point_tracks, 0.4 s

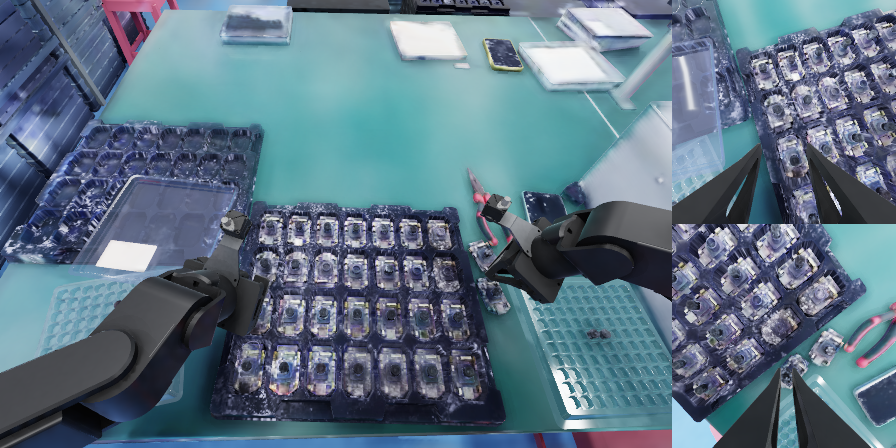R 244 73 486, -30 34 89, 64 -63 45, 12. L -130 89 468, 16 1 99, 94 30 -16, 51. Camera 518, 3 -55 -83
0: (570.2, 251.2, 0.379)
1: (491.0, 279.1, 0.479)
2: (499.7, 264.5, 0.493)
10: (200.0, 303.0, 0.350)
11: (269.7, 292.0, 0.462)
12: (226.5, 276.3, 0.474)

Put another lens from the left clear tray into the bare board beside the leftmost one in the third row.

0: (531.2, 232.7, 0.388)
1: (462.4, 266.8, 0.485)
2: (467.1, 254.0, 0.498)
10: (144.3, 320.3, 0.331)
11: (225.7, 297.1, 0.448)
12: (176.8, 288.8, 0.453)
